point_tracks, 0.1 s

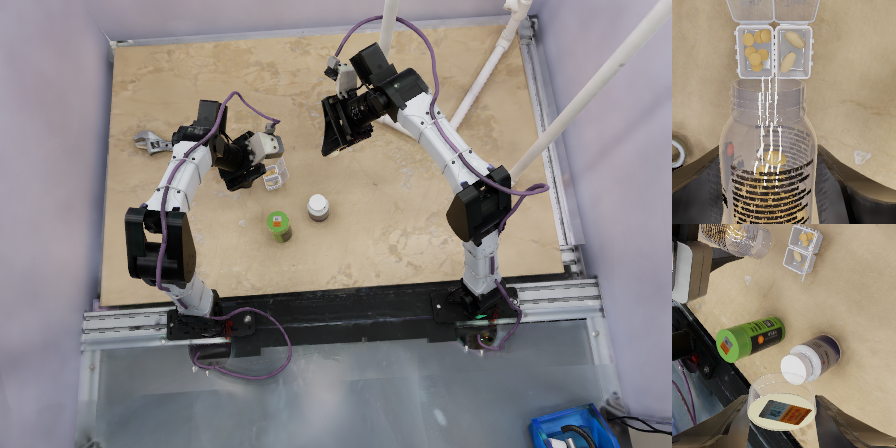R -9 -165 1091, -69 24 68, 62 -30 73, 39. L -211 -119 1213, 45 10 89, 32 91 -26, 51. Camera 1215, -1 -27 -96
0: (373.6, 125.1, 1.009)
1: (322.8, 148.7, 1.070)
2: (340.2, 143.4, 1.113)
10: (212.7, 163.1, 1.106)
11: (250.4, 187.0, 1.203)
12: (242.2, 160.5, 1.222)

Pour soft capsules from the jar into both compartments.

0: (373.6, 125.1, 1.009)
1: (328.8, 146.9, 1.084)
2: (334.7, 145.1, 1.099)
10: (218.2, 161.8, 1.114)
11: (247.4, 181.2, 1.222)
12: (243.9, 170.3, 1.230)
